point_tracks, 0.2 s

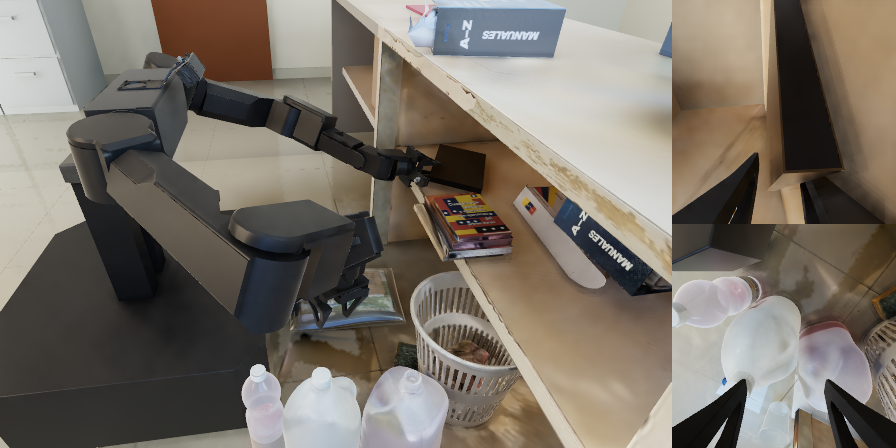R -6 179 811, -11 87 49, 80 -21 56, 60. L 284 -160 1203, 94 1 34, -19 85 50, 30. Camera 573, 0 -83 -56
0: (340.1, 266.0, 0.752)
1: (315.8, 323.9, 0.788)
2: (349.2, 309.8, 0.833)
10: (398.0, 165.7, 1.161)
11: (432.5, 176.2, 1.215)
12: (437.9, 160.1, 1.190)

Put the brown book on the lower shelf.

0: (340.1, 266.0, 0.752)
1: (315.7, 323.9, 0.788)
2: (349.2, 309.8, 0.834)
10: (400.4, 159.1, 1.148)
11: (432.5, 175.7, 1.208)
12: (441.4, 155.1, 1.178)
